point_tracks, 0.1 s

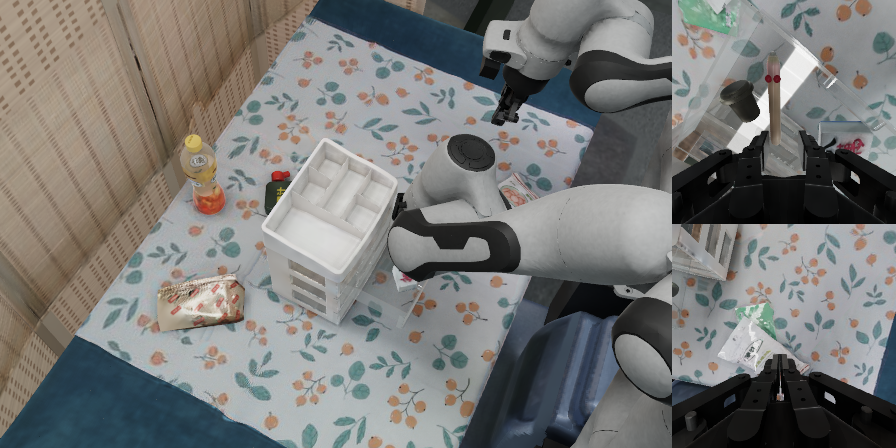R 290 -191 1323, -16 46 88, 24 -84 48, 1. L 111 38 1322, -23 42 88, 17 91 -39, 29. Camera 1327, 0 -50 -87
0: (526.4, 72.7, 1.218)
1: (499.6, 120.5, 1.318)
2: (501.2, 111.1, 1.329)
10: (421.3, 216.6, 1.216)
11: (401.5, 258.5, 1.312)
12: (395.9, 233.2, 1.331)

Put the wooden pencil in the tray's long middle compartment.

0: (526.3, 72.7, 1.218)
1: (499.7, 120.2, 1.319)
2: (501.2, 111.4, 1.328)
10: (421.5, 214.9, 1.222)
11: (402.0, 254.8, 1.320)
12: (396.6, 231.0, 1.337)
